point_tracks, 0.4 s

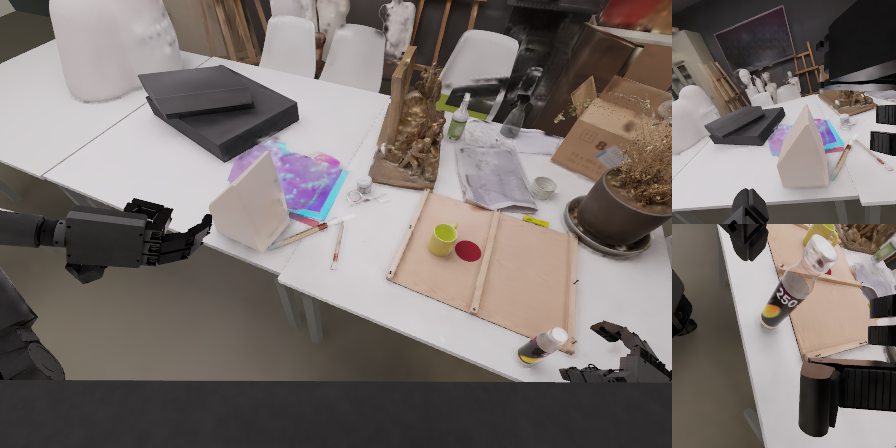R 579 317 732, -34 14 93, -88 29 -37, 124, tips -61 -28 152, -103 -170 146, -78 -189 142, -6 -90 64. L -371 -4 642, -29 -38 88, 95 -21 22, 129, tips -61 47 147, -95 192 126, -74 219 119, -11 105 32. Base. Camera 966, -1 -61 -79
0: (655.5, 378.7, 0.621)
1: (606.8, 348.9, 0.759)
2: (569.7, 377.2, 0.706)
3: (-0.061, -0.028, 0.152)
4: (-0.103, -0.170, 0.146)
5: (-0.078, -0.189, 0.142)
6: (-0.006, -0.090, 0.064)
10: (135.1, 248.5, 0.536)
11: (189.9, 214.4, 0.658)
12: (109.8, 230.0, 0.625)
13: (-0.061, 0.047, 0.147)
14: (-0.095, 0.192, 0.126)
15: (-0.074, 0.219, 0.119)
16: (-0.011, 0.105, 0.032)
base: (0.000, 0.000, 0.000)

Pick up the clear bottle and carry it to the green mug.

0: (653.1, 382.6, 0.628)
1: (604.3, 349.1, 0.766)
2: (567.7, 378.6, 0.713)
3: (-0.060, -0.028, 0.152)
10: (134.7, 248.0, 0.537)
11: (189.3, 213.9, 0.659)
12: (109.1, 229.9, 0.626)
13: (-0.062, 0.047, 0.147)
base: (0.000, 0.000, -0.001)
